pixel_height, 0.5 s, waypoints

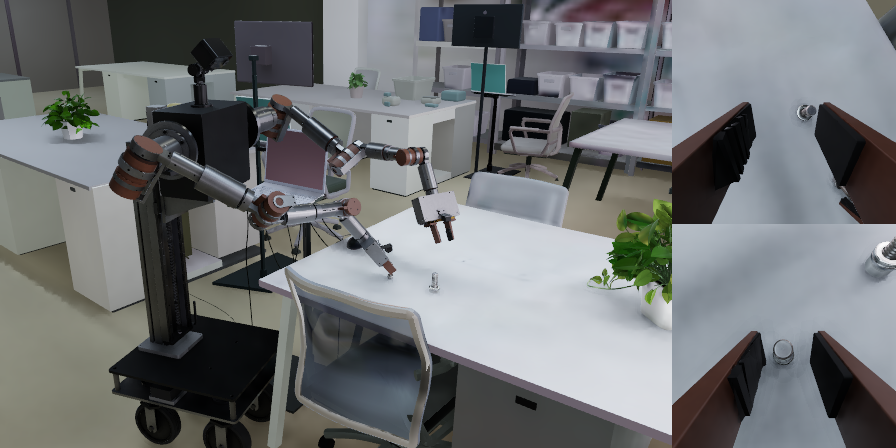R 183 829 1845, 62 78 11, 19 -1 -98, 34. L 352 702 1792, 24 87 -44, -88 0 -48, 44. Camera 875, 0 34 94, 100 0 0

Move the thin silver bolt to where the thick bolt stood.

R390249111501500498499 L444238173500500500499
